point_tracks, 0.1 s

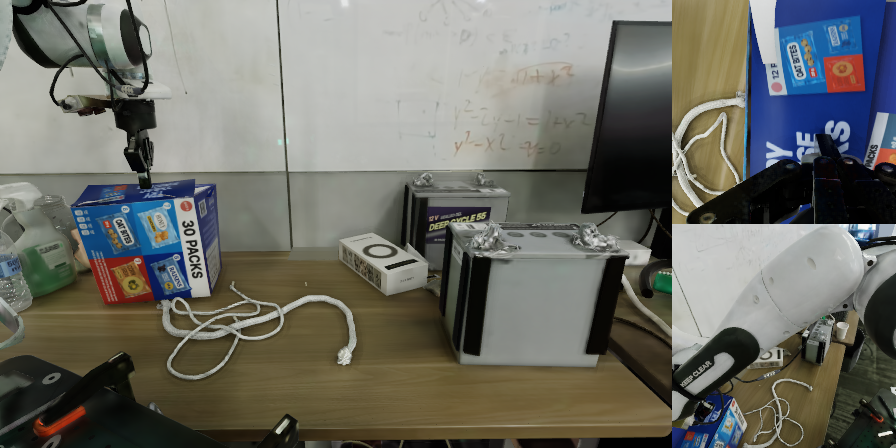R -410 -88 777, -3 94 33, -22 -33 92, 0. Camera 424, -2 -94 -33
0: (136.5, 125.4, 0.737)
1: (144.1, 184.1, 0.768)
2: (146.6, 182.0, 0.787)

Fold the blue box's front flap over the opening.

0: (138.4, 129.3, 0.745)
1: (148.0, 187.2, 0.775)
2: (150.5, 185.2, 0.794)
